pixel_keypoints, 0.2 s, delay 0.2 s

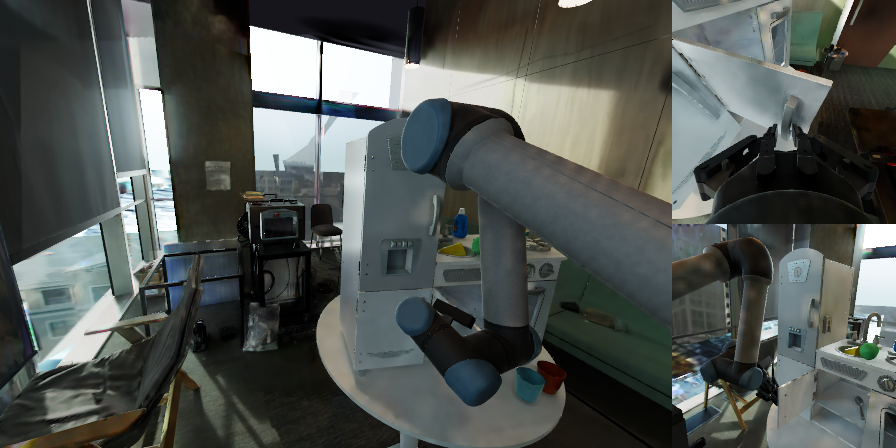R 325 344 673, 59 57 57, 56 21 -80, 24. Camera 754, 3 -97 -23

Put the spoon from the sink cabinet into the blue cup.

R606674496615688497630703497
